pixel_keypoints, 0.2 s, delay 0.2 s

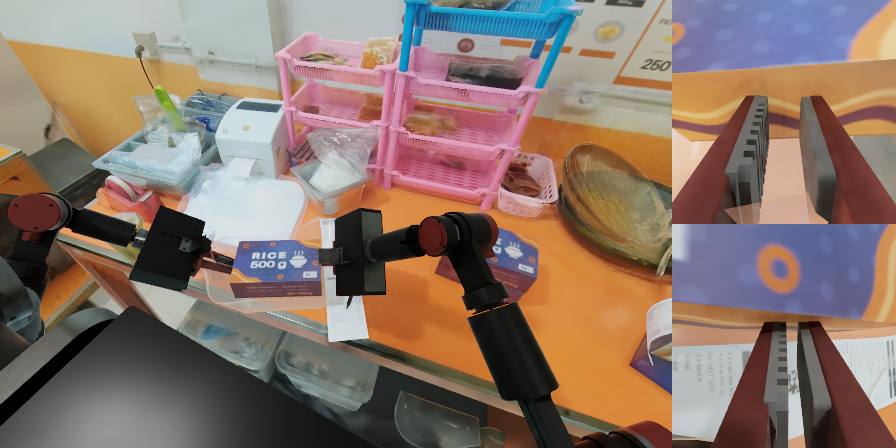R -17 76 648, -49 21 85, -2 -97 22, 4. L -215 85 648, 81 35 47, 4 77 -64, 11. Base. Head 27 46. Camera 608, 0 -70 -72

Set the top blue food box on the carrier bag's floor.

R523563544492578539491565536 L339552541397585540399570534 E499500
